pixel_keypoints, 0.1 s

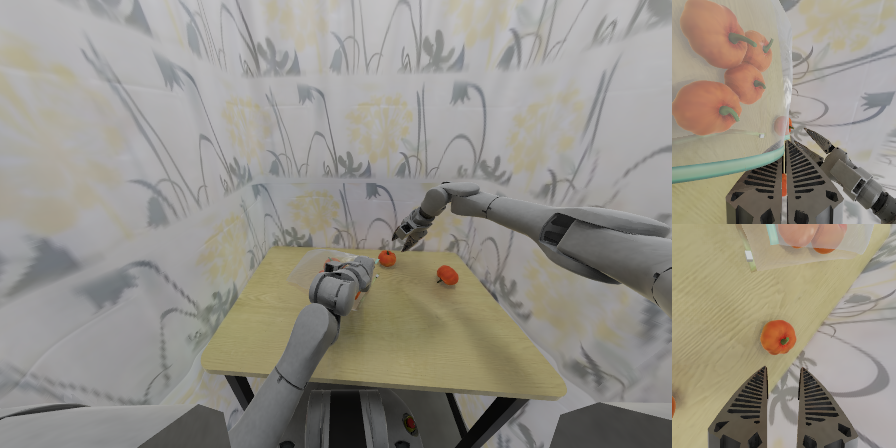R 293 93 871, -13 55 82, -55 -73 41, 56. L 132 152 695, 42 3 91, 15 -99 -4, 3. Base. Camera 593, -1 -89 -46

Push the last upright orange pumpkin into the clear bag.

R572514518566541521557525513 L526571500536559501535564500 B500500500
